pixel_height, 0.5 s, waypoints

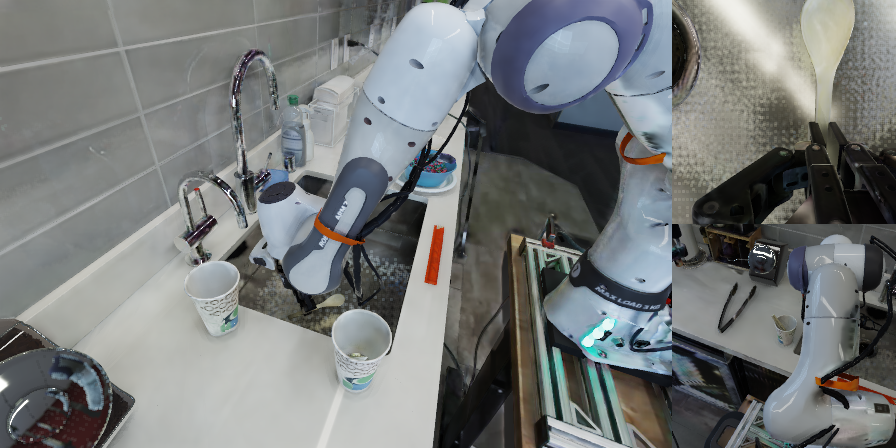R -35 643 500, 15 99 5, 43 -2 -90, 10. Camera 692, 4 61 79, 100 -6 0

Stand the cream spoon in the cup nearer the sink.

R342273225458469523490
